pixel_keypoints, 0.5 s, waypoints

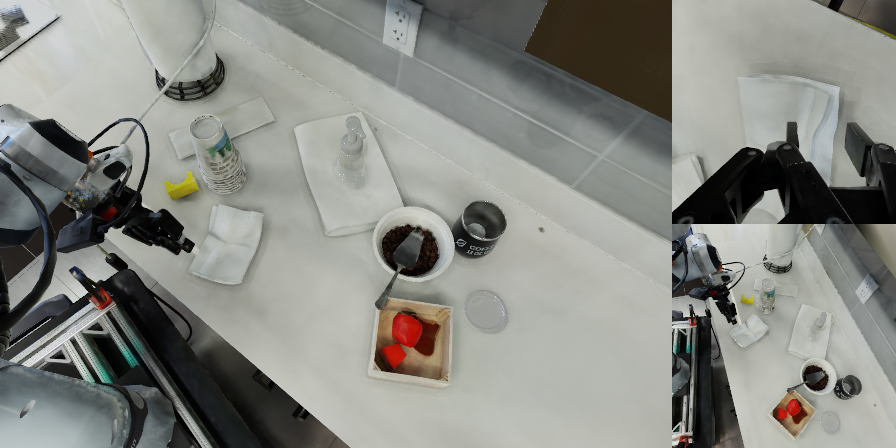R -293 43 828, 60 55 58, -76 15 64, 36. Camera 820, 0 -44 -90

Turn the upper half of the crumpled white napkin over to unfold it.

R293469513356520515342525511
